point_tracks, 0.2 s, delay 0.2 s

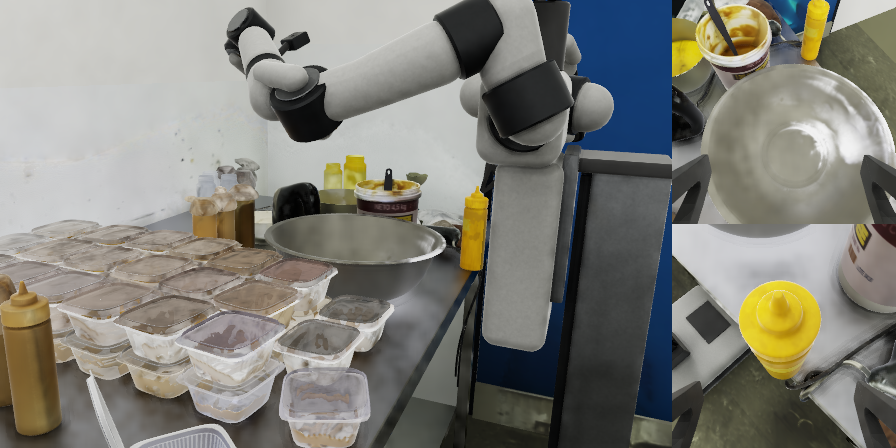R 394 -79 1496, -64 76 -9, -40 -23 89, 89. L -64 -235 1212, 62 47 63, 63 19 -75, 87. Camera 486, 2 -97 -25
0: (525.6, 155.2, 1.508)
1: (510.2, 195.9, 1.448)
2: (482.3, 188.0, 1.545)
10: (262.2, 68.2, 1.136)
11: (320.3, 107.4, 1.171)
12: (288.4, 105.2, 1.252)

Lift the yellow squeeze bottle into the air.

0: (529.2, 159.2, 1.508)
1: (511.1, 199.0, 1.450)
2: (485.1, 190.7, 1.549)
10: (263.1, 65.9, 1.134)
11: (320.6, 106.1, 1.172)
12: (287.8, 103.0, 1.252)
